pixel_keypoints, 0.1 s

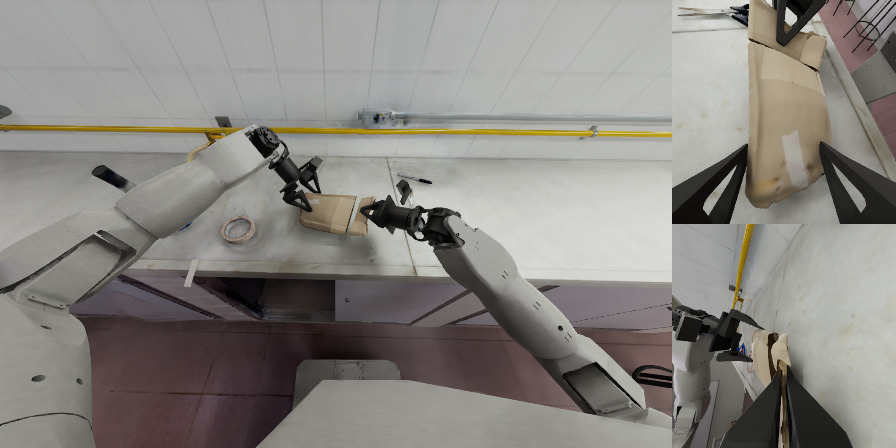R 85 -41 560, -71 -22 67, 53 46 71, 4. L -71 -74 593, 59 69 41, -30 67 -68, 83. Base. Head 0 52. Camera 497, 0 -60 -80

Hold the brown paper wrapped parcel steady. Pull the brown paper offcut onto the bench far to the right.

R575490485535476492536480481 L451421508472480517483454504
